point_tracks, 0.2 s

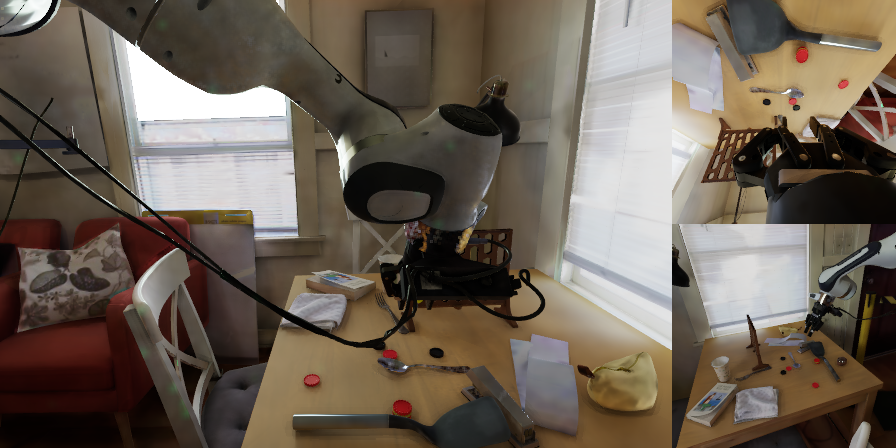R 138 136 597, -1 73 69, -100 1 -2, 45. Camera 458, -3 -98 -22
0: (428.3, 256.6, 0.515)
1: (433.4, 301.9, 0.598)
2: (396.6, 302.4, 0.596)

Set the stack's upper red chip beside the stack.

0: (412.4, 265.4, 0.536)
1: (426.0, 324.6, 0.587)
2: (388.7, 325.9, 0.586)
